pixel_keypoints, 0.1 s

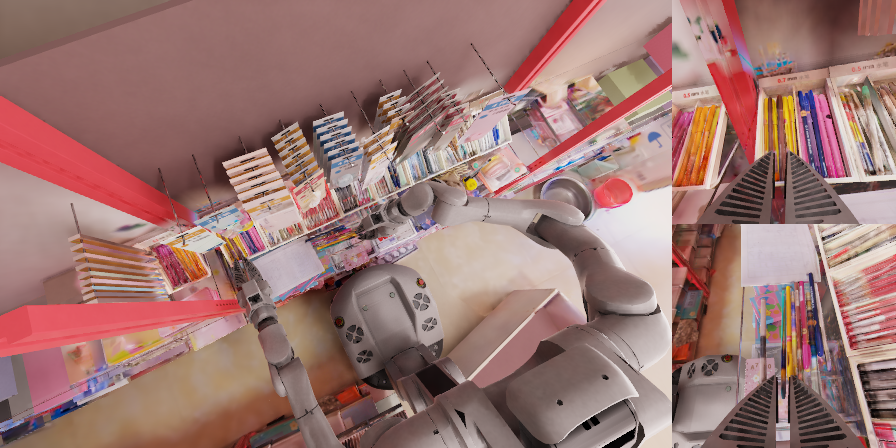R 87 36 1064, -46 34 82, -36 -92 18, 13. L -313 120 989, -49 -66 57, 87 -40 28, 13. Camera 1310, 0 -24 -97

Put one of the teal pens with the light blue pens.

R544498500525520501524511499 L417599496409554495402559498
